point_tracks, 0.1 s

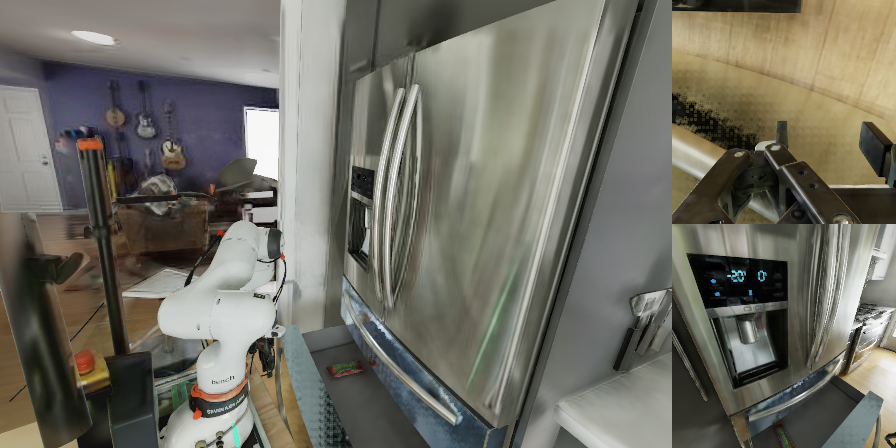R -305 659 1267, 4 100 3, -57 0 82, 55. Camera 600, 7 -96 -26
0: (265.9, 345.8, 1.264)
1: (270.6, 376.1, 1.236)
2: (264.2, 369.0, 1.298)

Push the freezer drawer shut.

0: (265.8, 345.8, 1.261)
1: (270.4, 376.3, 1.233)
2: (264.0, 369.1, 1.295)
